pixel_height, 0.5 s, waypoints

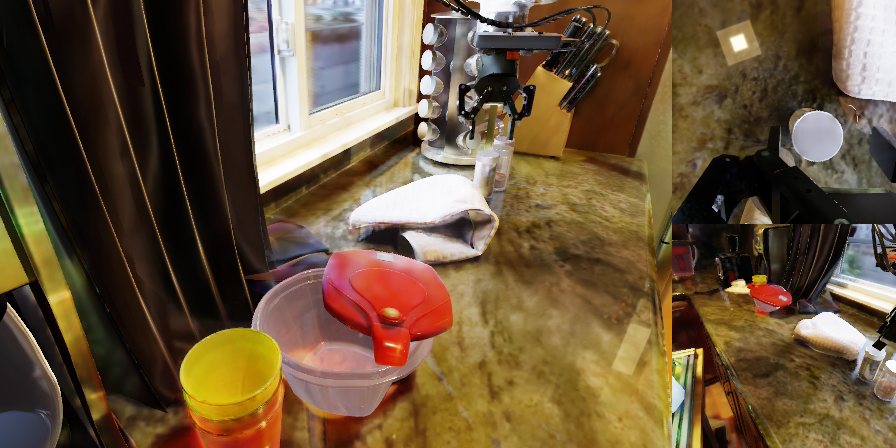R 300 244 804, -4 95 -30, -99 0 14, 68. Camera 371, -1 47 88, 100 1 0

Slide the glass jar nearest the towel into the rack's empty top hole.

R488159082500499501501
